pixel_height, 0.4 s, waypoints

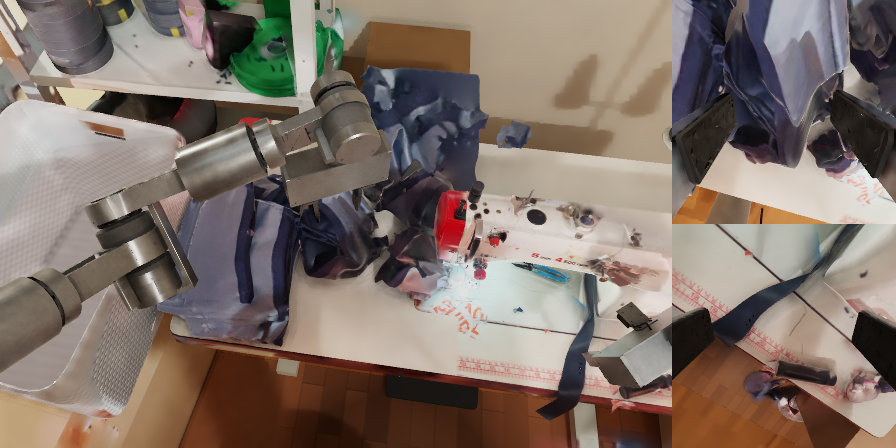R 442 819 286, 3 95 30, 86 -18 47, 94. L 0 801 526, 1 99 10, 95 -4 31, 66. Camera 930, 0 85 52, 100 0 0

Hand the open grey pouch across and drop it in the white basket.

R618342112500500500500 L336218087502499500498
